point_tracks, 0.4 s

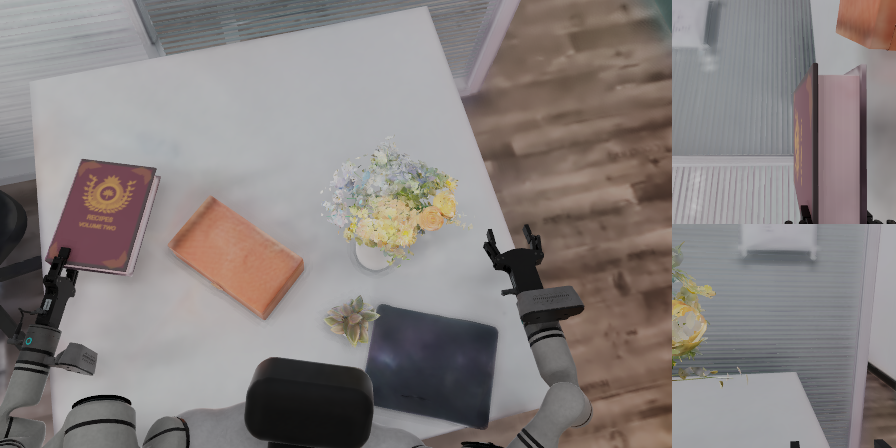R 322 22 1090, -13 -81 57, 99 -12 4, 64. L -515 69 1131, 12 -91 40, -2 41 91, 40. Camera 1234, 2 -35 -94
0: (529.8, 292.6, 1.021)
1: (487.3, 238.7, 1.088)
2: (531.7, 233.0, 1.092)
10: (48.4, 320.6, 1.082)
11: (74.6, 265.4, 1.158)
12: (62.0, 254.5, 1.103)

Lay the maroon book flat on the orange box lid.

10: (69.0, 322.4, 1.085)
11: (98.1, 264.9, 1.140)
12: (94.4, 261.5, 1.121)
